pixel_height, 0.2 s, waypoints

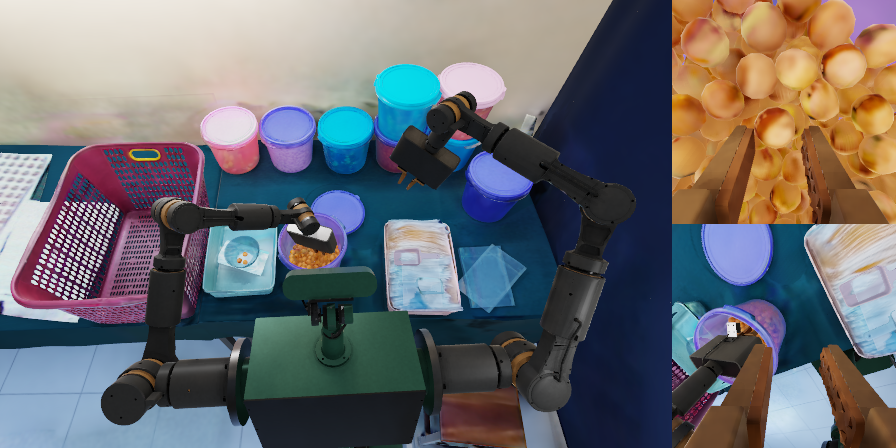R 173 750 613, -26 96 9, 81 26 -53, 20. L -68 1069 585, 17 98 5, 91 -14 -38, 20. Camera 1153, -1 84 54, 100 1 0

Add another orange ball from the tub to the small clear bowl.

R405184400499499500501 L320250084500500500501
